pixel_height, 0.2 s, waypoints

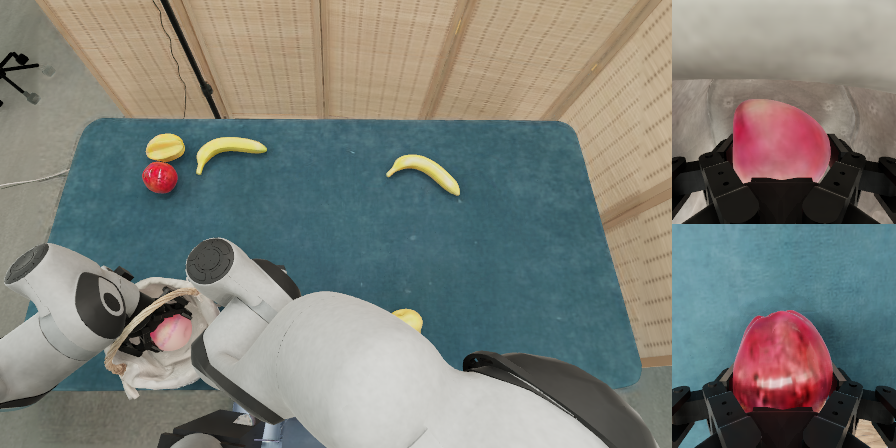R -170 811 132, 0 100 -1, -6 -1 -100, 72. L -339 803 67, 28 94 -20, 61 -1 80, 73. Camera 851, 1 93 36, 100 -1 0

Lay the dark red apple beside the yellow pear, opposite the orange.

R261297090501500500461 L173331050500500500512
